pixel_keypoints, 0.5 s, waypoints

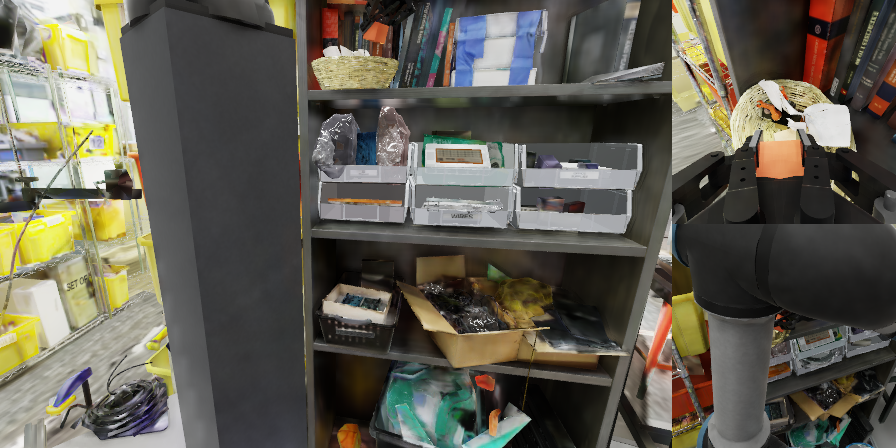R 85 -462 765, -58 35 73, 73 -17 66, 30. Camera -101, 0 -96 -28

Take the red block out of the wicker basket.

R583141509562217553570218513
